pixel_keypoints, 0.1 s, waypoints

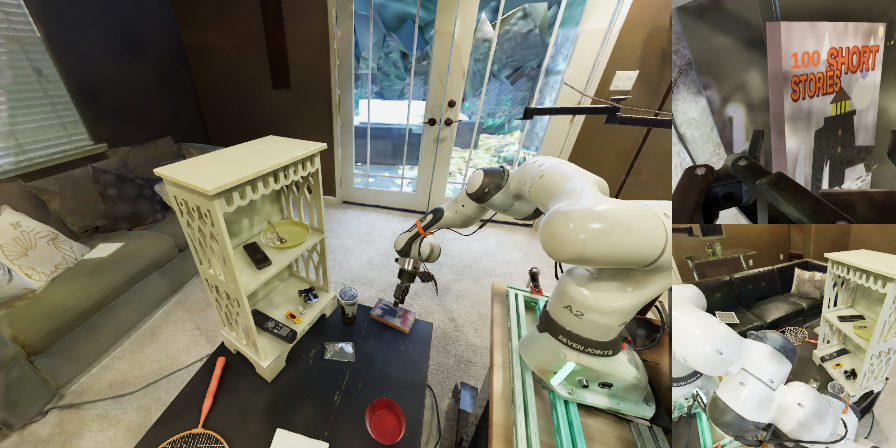R 270 355 1179, -26 97 5, -48 -9 -87, 85. Camera 967, -4 -85 -52

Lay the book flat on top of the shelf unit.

R566597507561633506554640507
